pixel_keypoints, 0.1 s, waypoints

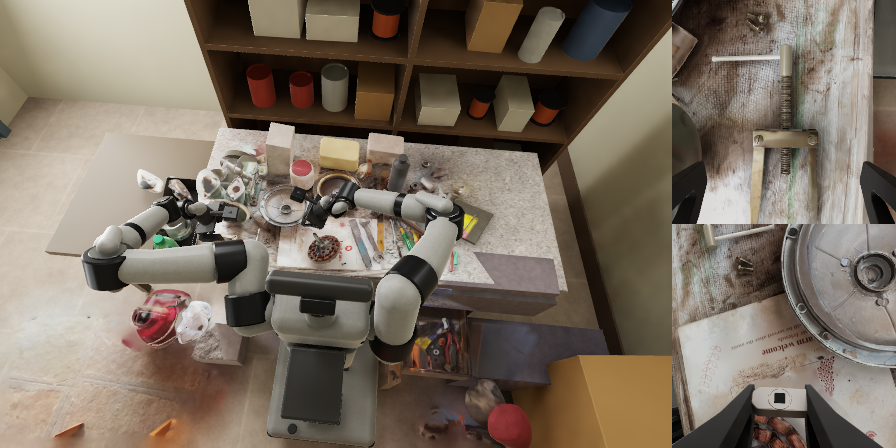R -102 -11 1205, -58 33 74, 31 -76 58, 26. L -363 21 1186, 36 45 82, -7 88 -46, 82. Camera 1178, 2 -48 -88

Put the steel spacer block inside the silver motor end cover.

R481474515462494528465488514 L366483500387532498394487502
